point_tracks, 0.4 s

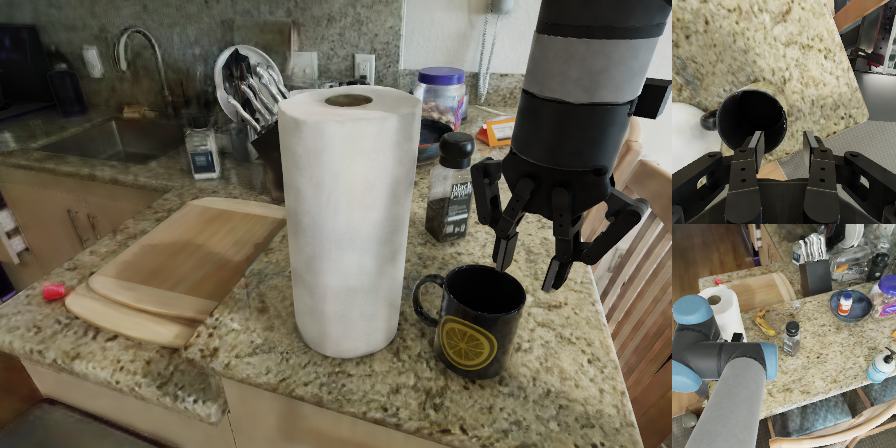R 179 35 376, 2 85 52, 71 36 -61, 36. Camera 384, -2 -85 -52
0: (564.7, 137.2, 0.314)
1: (500.8, 250.1, 0.393)
2: (561.0, 275.1, 0.359)

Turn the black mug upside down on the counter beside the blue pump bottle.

0: (562.4, 154.1, 0.322)
1: (500.6, 262.1, 0.401)
2: (560.4, 286.2, 0.368)
